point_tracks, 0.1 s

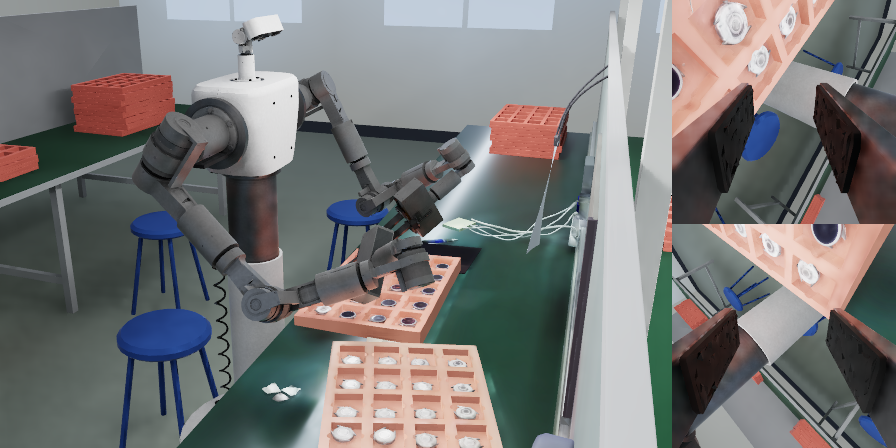R 31 132 1743, -38 29 88, -23 89 -39, 52. L 141 38 2051, -76 64 -9, -45 -62 -64, 34. Camera 888, 0 -94 -34
0: (368.9, 266.1, 1.638)
1: (351.6, 264.2, 1.757)
2: (345.1, 291.0, 1.729)
10: (415.9, 210.6, 2.061)
11: (381.1, 231.5, 2.033)
12: (388.6, 242.8, 2.068)

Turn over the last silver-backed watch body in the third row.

0: (368.9, 266.1, 1.638)
1: (351.6, 264.2, 1.757)
2: (345.2, 291.0, 1.729)
10: (414.0, 212.7, 2.057)
11: (379.1, 235.0, 2.035)
12: (387.0, 245.2, 2.071)
